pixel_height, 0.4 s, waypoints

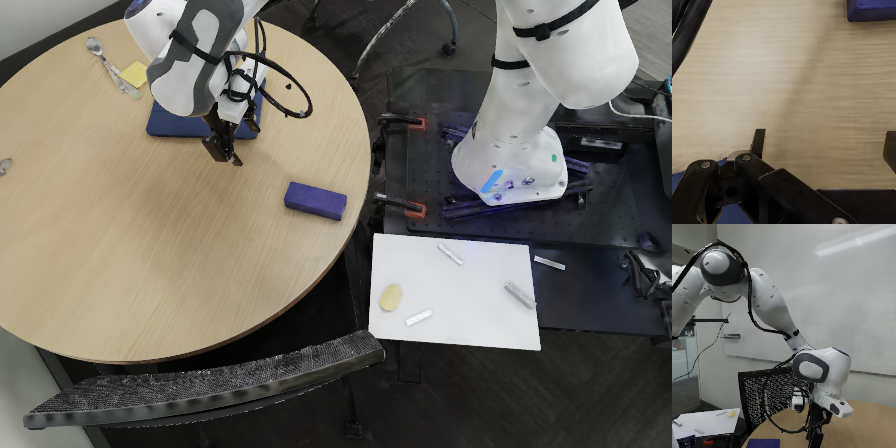R -183 788 582, 32 94 -8, -34 4 -94, 85. Camera 848, 0 89 46, 100 0 0

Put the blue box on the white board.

R301182068497493503501
